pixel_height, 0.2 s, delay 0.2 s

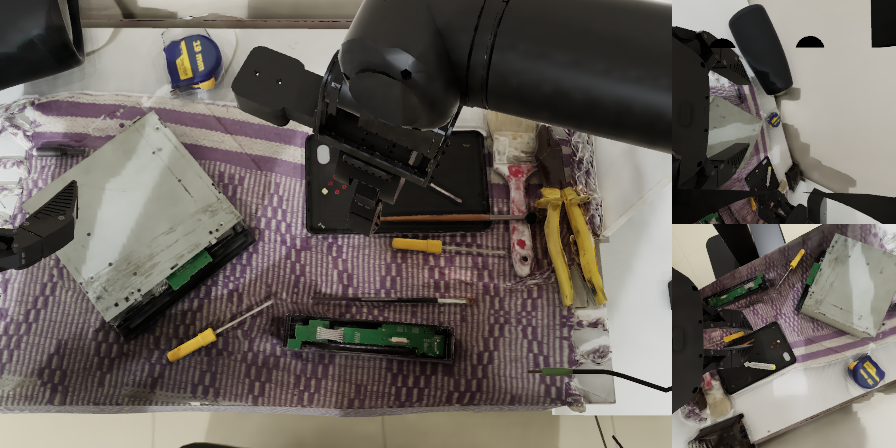R 40 731 250, 0 100 -1, 42 1 91, 29. L -280 646 263, 35 58 74, 91 -2 -41, 108. Camera 797, 0 95 30, 100 0 0

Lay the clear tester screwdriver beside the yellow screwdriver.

R384167065502511500499
